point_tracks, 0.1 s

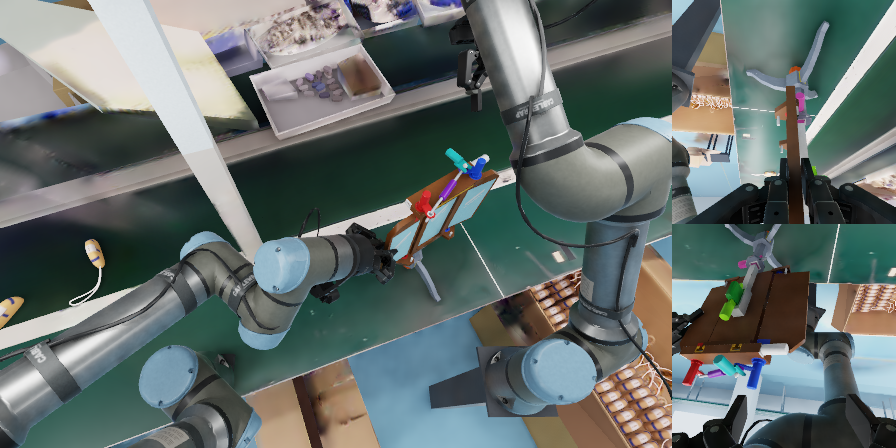R 298 -211 685, 12 96 24, 95 -18 23, 88. L 108 53 764, 61 -1 79, -53 -75 39, 15. Camera 1008, -2 -46 -89
0: (497.0, 38.7, 0.656)
1: (472.9, 112.7, 0.672)
2: (522.8, 106.3, 0.697)
10: (355.6, 254.6, 0.669)
11: (383.8, 243.4, 0.771)
12: (393.7, 256.6, 0.757)

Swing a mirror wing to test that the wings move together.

0: (497.0, 38.7, 0.655)
1: (472.9, 112.7, 0.672)
2: (522.8, 106.2, 0.697)
10: (353.6, 251.4, 0.671)
11: (383.4, 241.9, 0.771)
12: (392.5, 255.4, 0.758)
